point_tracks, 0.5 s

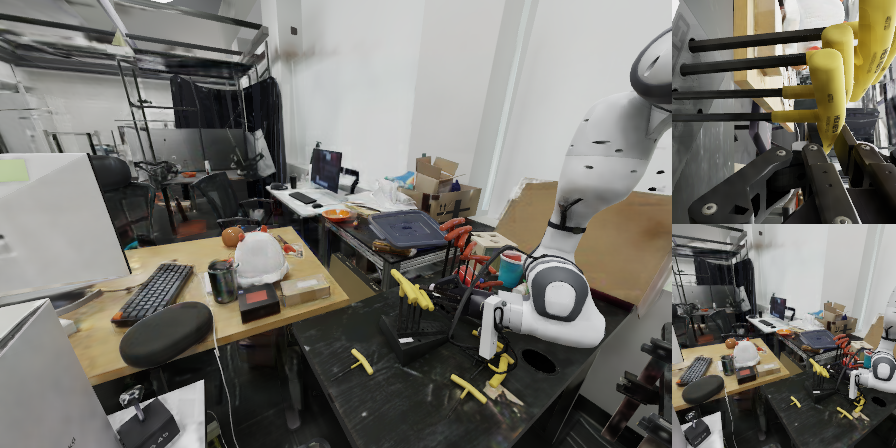R 249 191 689, -83 -9 55, -2 -98 -19, 17. Camera 569, 1 -93 -36
0: (472.9, 302.8, 0.623)
1: (424.1, 297.6, 0.692)
2: (424.7, 285.5, 0.685)

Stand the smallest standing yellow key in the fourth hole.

0: (473.1, 302.6, 0.623)
1: (424.2, 300.7, 0.694)
2: (425.0, 282.4, 0.684)
